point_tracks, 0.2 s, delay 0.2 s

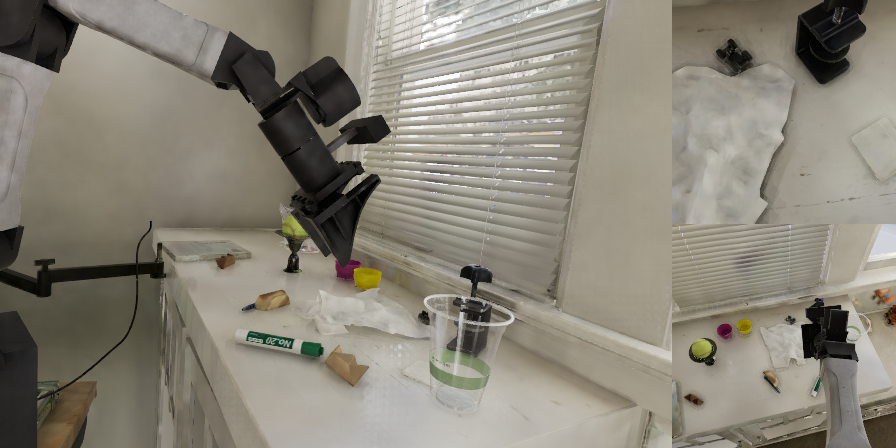R -5 39 576, 53 78 34, 37 15 -92, 60. Camera 248, 10 -99 -14
0: (282.0, 181.0, 0.535)
1: (322.5, 247.0, 0.613)
2: (344.1, 259.6, 0.539)

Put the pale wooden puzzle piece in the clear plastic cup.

0: (275.7, 171.6, 0.591)
1: (283.1, 244.3, 0.660)
2: (308.8, 254.2, 0.605)
